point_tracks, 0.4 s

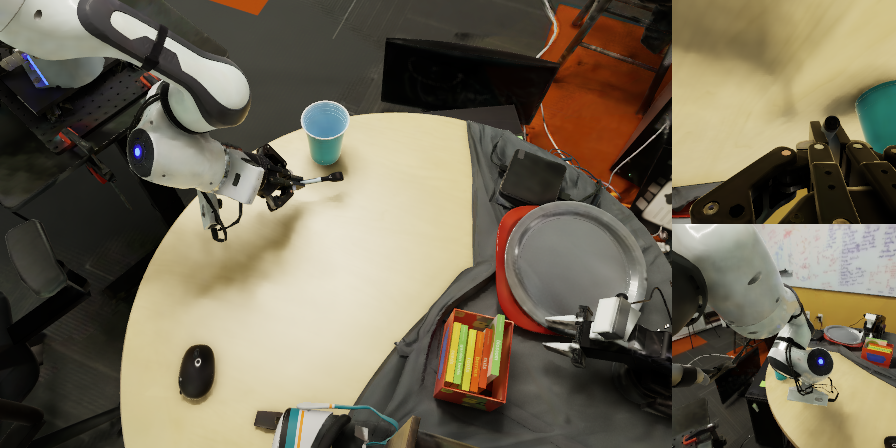R -78 -81 1050, 61 8 79, -22 -94 27, 9. Camera 966, 1 -46 -89
0: (251.5, 173.7, 0.956)
1: (298.0, 189.9, 1.046)
2: (295.0, 176.2, 1.054)

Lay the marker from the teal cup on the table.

0: (249.2, 179.9, 0.989)
1: (298.1, 194.1, 1.072)
2: (295.6, 185.6, 1.080)
